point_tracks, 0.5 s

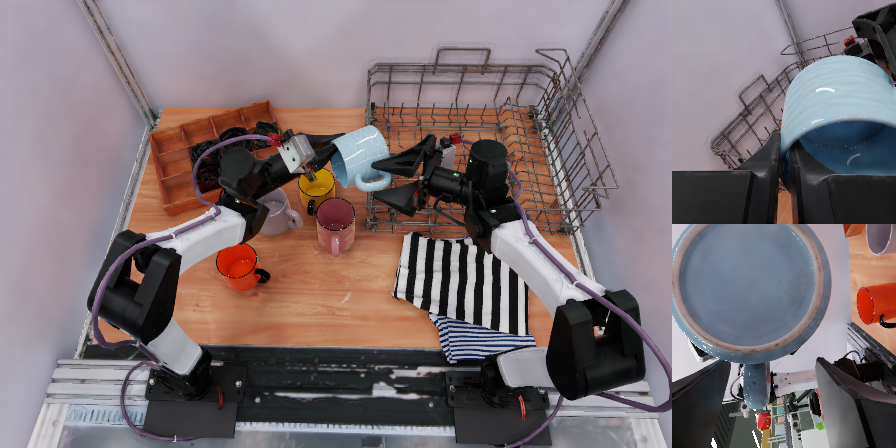R 81 -82 808, -89 -31 34, 7 64 76, 68. L 9 -158 828, 87 -48 -4, 48 88 -6, 7. Camera 948, -2 -50 -86
0: (443.3, 198.6, 0.767)
1: (380.1, 161.4, 0.775)
2: (379.7, 196.0, 0.842)
10: (285.3, 171.2, 0.833)
11: (344.2, 146.2, 0.827)
12: (337.4, 133.9, 0.829)

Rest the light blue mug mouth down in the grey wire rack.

0: (439.9, 194.8, 0.762)
1: (376.6, 160.4, 0.773)
2: (375.8, 187.7, 0.828)
10: (285.5, 171.2, 0.831)
11: (343.8, 144.9, 0.825)
12: (338.7, 135.6, 0.826)
